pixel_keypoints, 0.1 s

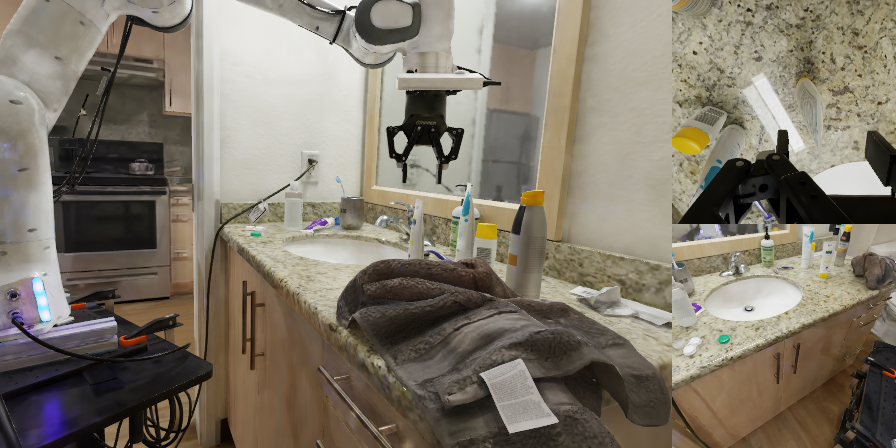R 159 -83 763, -3 99 12, -100 -4 7, 59. Camera 224, 4 -99 -15

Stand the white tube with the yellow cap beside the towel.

R592337500610437505564434503
